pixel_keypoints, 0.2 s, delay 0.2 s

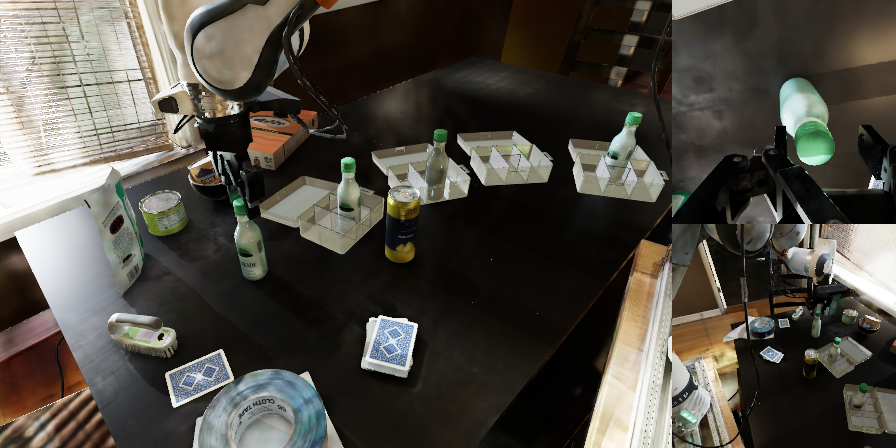R -152 -31 695, 7 80 60, 62 44 -65, 56. Camera 546, -3 -80 -60

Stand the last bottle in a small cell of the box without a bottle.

R393378507396461508418492505
